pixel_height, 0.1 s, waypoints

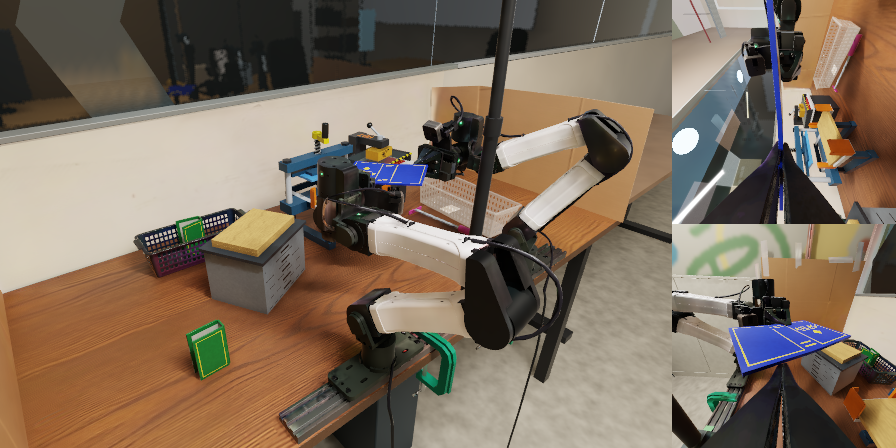R 177 345 910, -77 0 -64, -64 -1 77, 0. L 69 340 828, 45 -1 89, 1 100 0, 3. Camera 646, 0 47 88, 100 1 0

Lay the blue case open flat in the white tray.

R418179272499498497513 L369184300498499499497
